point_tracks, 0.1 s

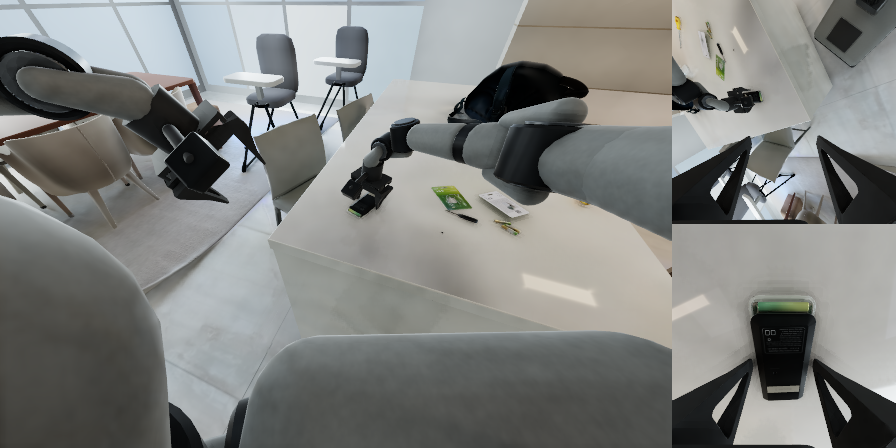R 99 -73 703, 0 70 72, -75 -48 46, 72. L -146 -71 346, 44 41 80, -69 73 0, 79. Base. Camera 459, 0 -71 -71
0: (372.7, 166.4, 0.617)
1: (380.4, 207.0, 0.682)
2: (356.4, 194.1, 0.725)
10: (155.7, 115.3, 0.250)
11: (217.7, 201.4, 0.346)
12: (262.4, 154.1, 0.346)
base: (0.000, 0.000, 0.000)

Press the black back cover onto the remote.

0: (372.8, 166.5, 0.617)
1: (380.8, 207.2, 0.682)
2: (356.2, 194.1, 0.725)
10: (155.7, 115.2, 0.250)
11: (217.7, 201.4, 0.346)
12: (262.5, 154.0, 0.346)
